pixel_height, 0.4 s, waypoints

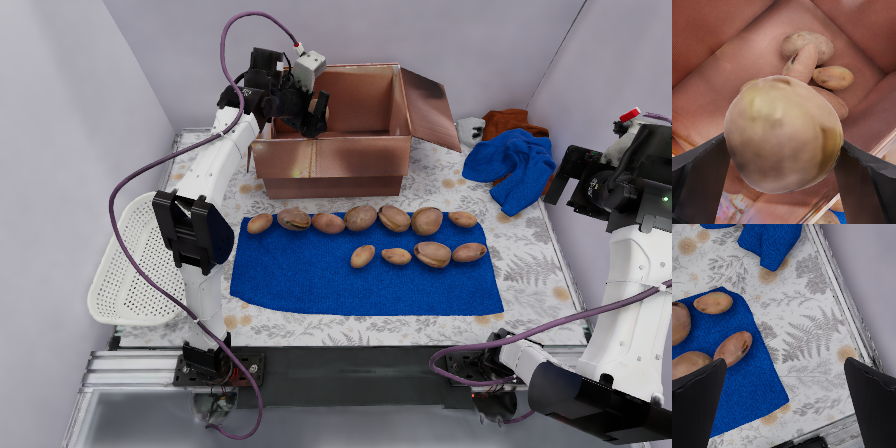R 432 543 374, 28 67 69, 92 1 -39, 84. L -70 593 653, 55 56 62, 75 0 -67, 71. Camera 852, -2 86 51, 100 2 0

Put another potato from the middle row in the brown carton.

R576199308500500500501 L309105281510491494459
